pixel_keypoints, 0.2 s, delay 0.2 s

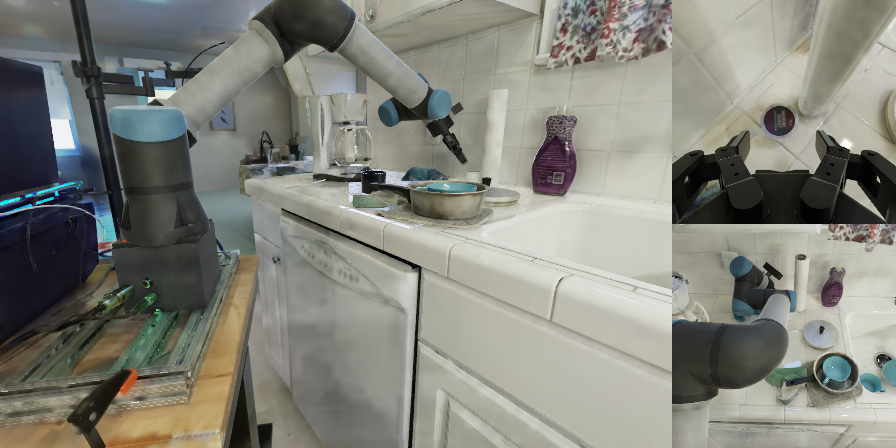R 406 -208 1052, 57 82 8, -27 28 -92, 66. Camera 184, -2 -96 -28

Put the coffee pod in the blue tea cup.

R612368505630412508634418500
